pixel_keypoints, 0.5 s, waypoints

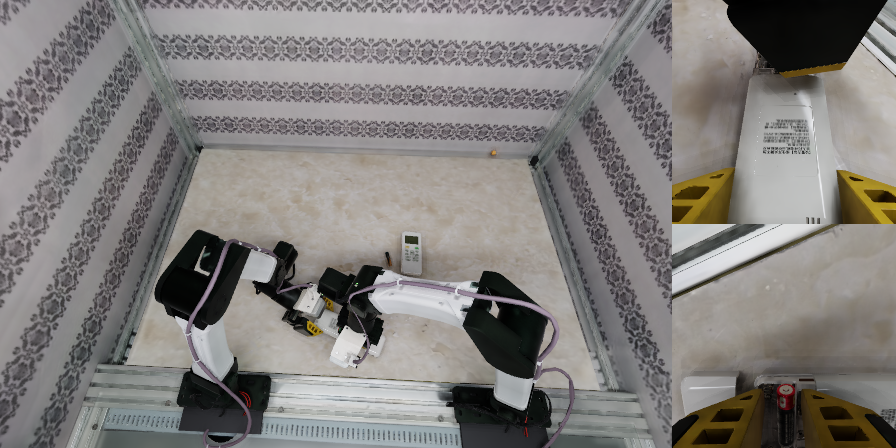R 47 274 824, -7 69 72, -91 -34 24, 20. L -30 238 868, 77 59 25, -43 76 -48, 53. Camera 872, -1 -53 -85

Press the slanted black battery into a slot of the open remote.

R520649464528679485509665487 L449602502482656510492625502
